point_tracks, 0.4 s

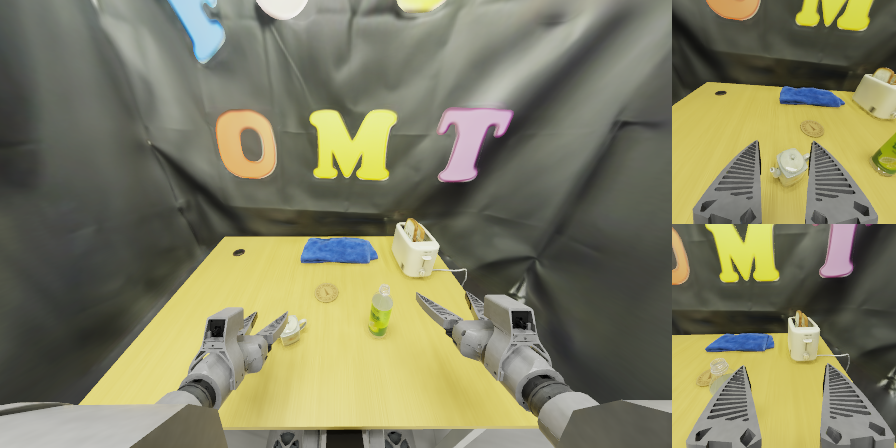R 279 190 499, -1 -16 99, 100 -1 1, 119. L -178 251 517, 9 0 100, 99 -5 -9, 78. Base. Camera 648, 1 -86 -51
0: (477.5, 329.7, 0.380)
1: (416.7, 297.4, 0.498)
2: (469.7, 296.8, 0.500)
10: (244.7, 345.2, 0.398)
11: (287.6, 317.0, 0.513)
12: (252.6, 317.2, 0.522)
base: (0.000, 0.000, 0.000)

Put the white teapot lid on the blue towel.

0: (477.5, 329.7, 0.380)
1: (416.7, 297.4, 0.498)
2: (469.7, 296.8, 0.499)
10: (251.3, 348.9, 0.403)
11: (292.8, 323.6, 0.517)
12: (257.3, 321.3, 0.527)
